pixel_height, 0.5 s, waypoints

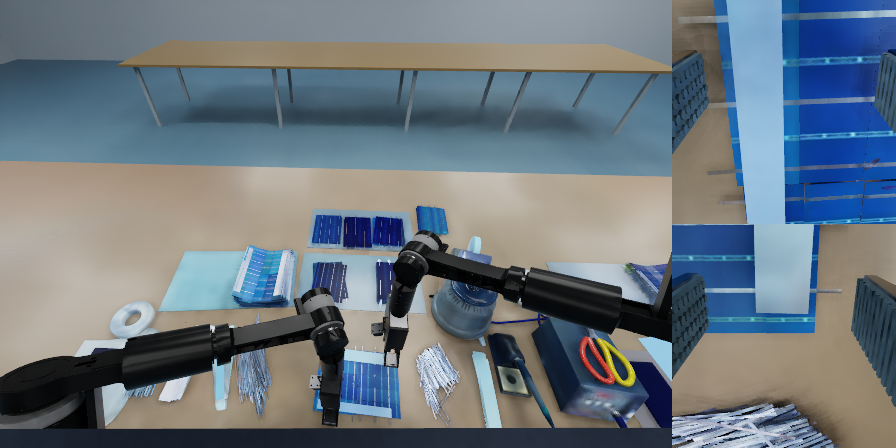R 139 782 345, 1 100 0, 11 0 99, 59. L -6 823 244, 1 100 5, 12 -6 99, 68. Base. Camera 839, 0 68 74, 100 0 0

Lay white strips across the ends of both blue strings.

R389350065500501500507 L334398016498500500502 B500500501
